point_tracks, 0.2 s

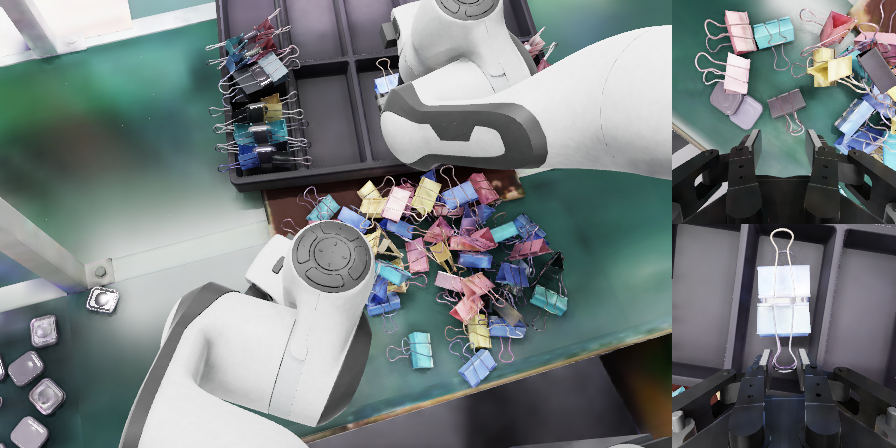R 118 -179 947, -6 19 98, 95 -28 11, 23. L -26 141 817, -7 35 94, 55 -77 33, 40. Camera 936, 0 -37 -93
0: (425.5, 78.8, 0.830)
1: (397.2, 114.8, 0.945)
2: (422.3, 108.0, 0.950)
10: (321.2, 307.4, 0.705)
11: (329.3, 308.4, 0.827)
12: (304.8, 344.5, 0.808)

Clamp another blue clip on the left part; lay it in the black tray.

0: (425.8, 78.9, 0.829)
1: (404.2, 113.4, 0.946)
2: (416.1, 110.2, 0.948)
10: (334.2, 305.2, 0.724)
11: (332.7, 304.6, 0.847)
12: (317.2, 344.0, 0.825)
